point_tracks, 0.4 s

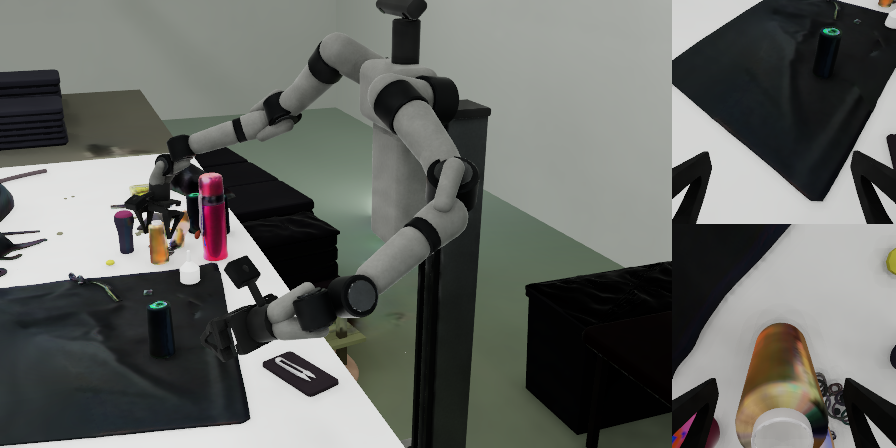R -479 22 2087, -8 98 20, -87 -17 47, 80. L -179 176 1282, -68 20 70, 65 -26 71, 89. Base. Camera 824, 0 -94 -34
0: (159.6, 188.1, 2.063)
1: (172.0, 235.4, 2.064)
2: (144.0, 228.9, 2.111)
10: (272.9, 321.9, 1.198)
11: (251.5, 318.8, 1.320)
12: (201.9, 342.5, 1.243)
base: (0.000, 0.000, 0.000)

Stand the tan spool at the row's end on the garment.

0: (159.3, 188.5, 2.062)
1: (171.6, 235.8, 2.063)
2: (143.5, 229.2, 2.109)
10: (273.0, 321.8, 1.198)
11: (251.6, 318.6, 1.321)
12: (201.7, 342.6, 1.242)
